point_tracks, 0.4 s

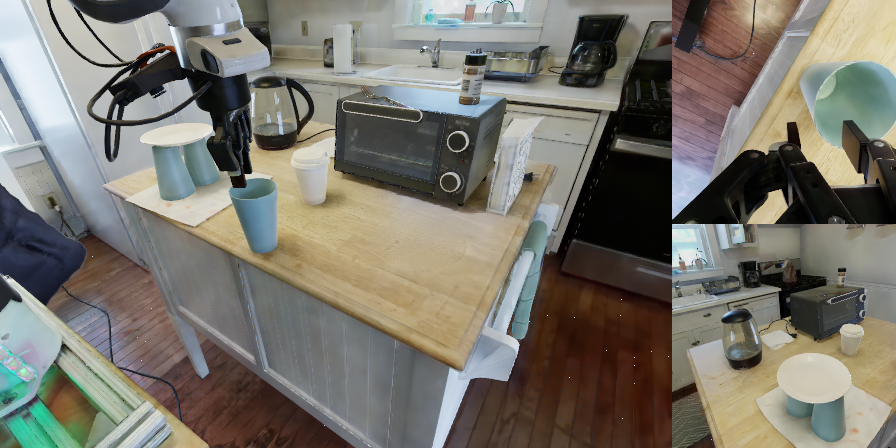R -152 -81 557, 4 77 64, 4 -64 77, 37. Camera 405, -3 -84 -53
0: (223.7, 99.6, 0.480)
1: (237.2, 183.5, 0.535)
2: (246.0, 164.9, 0.579)

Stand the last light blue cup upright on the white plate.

0: (225.4, 113.0, 0.495)
1: (238.4, 193.4, 0.550)
2: (246.8, 174.3, 0.594)
